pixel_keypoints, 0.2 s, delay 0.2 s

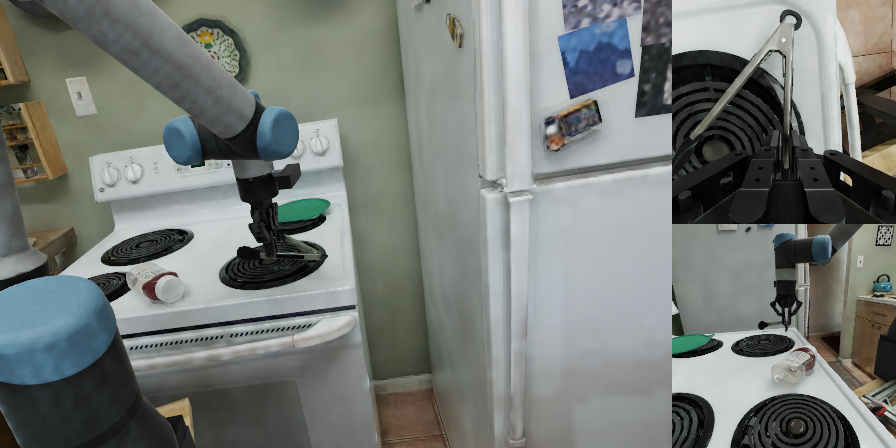R -131 48 892, 14 93 35, -12 37 -92, 8. Camera 420, -14 -93 -35

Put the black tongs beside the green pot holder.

R421434581434510573431515583
